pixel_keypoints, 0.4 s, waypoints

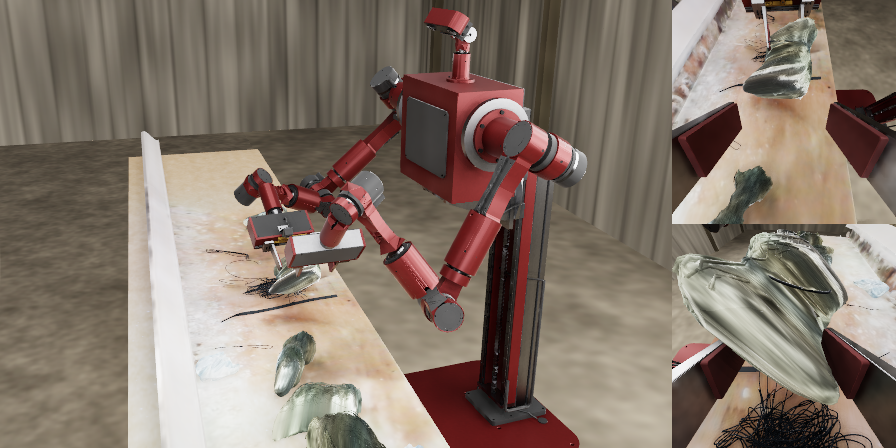R -111 100 1899, 32 79 -52, -92 13 -36, 62. L -49 99 1695, -22 43 87, 95 -11 29, 72. Camera 855, 0 -94 -34

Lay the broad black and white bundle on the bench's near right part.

R445503501465557497450560504 L490532498497560497460568498
